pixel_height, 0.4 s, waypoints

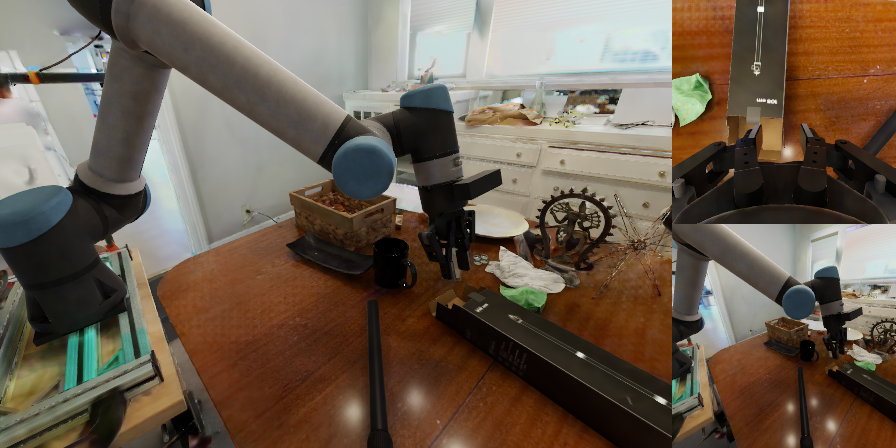R 195 319 443, 20 95 -25, -78 0 -62, 39. Camera 462, -3 45 89, 100 6 0

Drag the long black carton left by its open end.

R447305053518502515499
